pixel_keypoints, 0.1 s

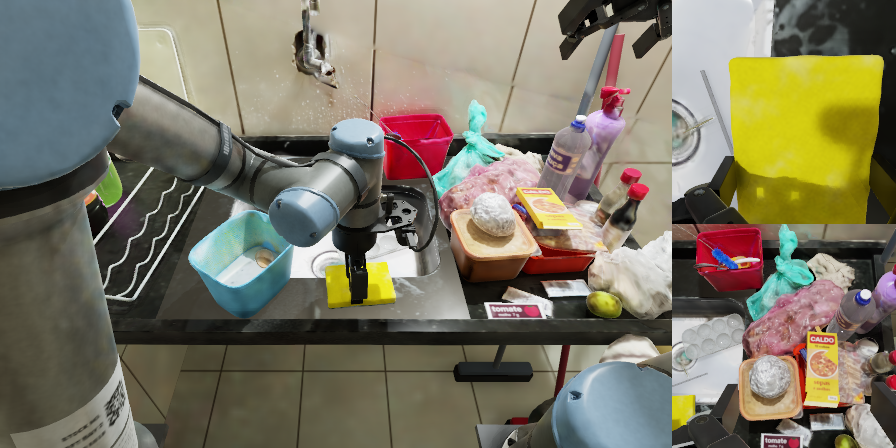R 335 -217 518, 1 31 95, 100 -2 0, 87. L 32 110 759, 2 74 68, 10 67 -73, 88. Camera 613, -2 -73 -68

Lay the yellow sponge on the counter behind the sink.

L518522503521626502514559502
